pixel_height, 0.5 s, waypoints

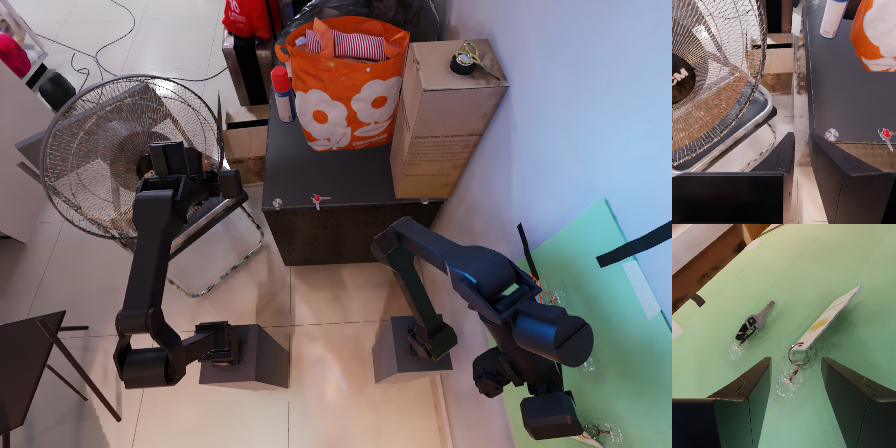R 329 566 -11, 55 52 -66, 32 59 74, 34. L -310 640 461, -4 68 73, 100 -1 7, 10. Camera 911, -1 88 47, 100 1 0

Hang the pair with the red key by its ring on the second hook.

R519343333474443522501 L208180271500500500501
